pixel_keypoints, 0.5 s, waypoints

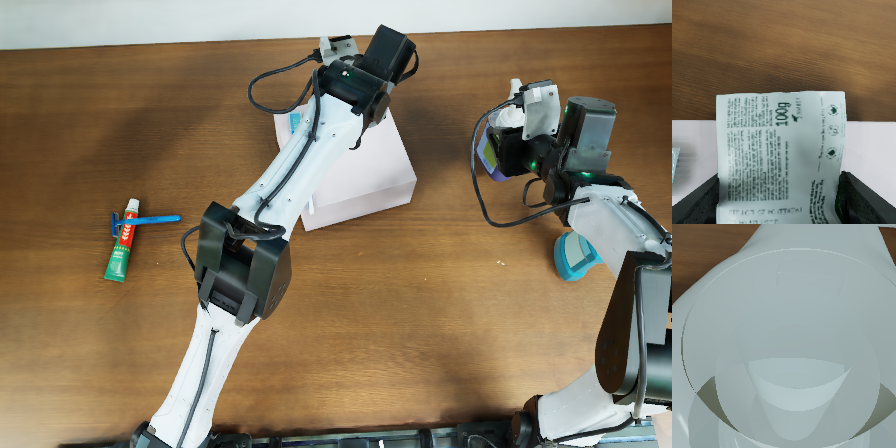R 275 -148 899, -24 -47 85, 96 -23 15, 48. L 5 -193 904, -19 -21 96, 95 -29 12, 51. Camera 899, 0 -36 -93

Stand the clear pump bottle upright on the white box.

R712340379660290387675285380 L519326513512323509495330515
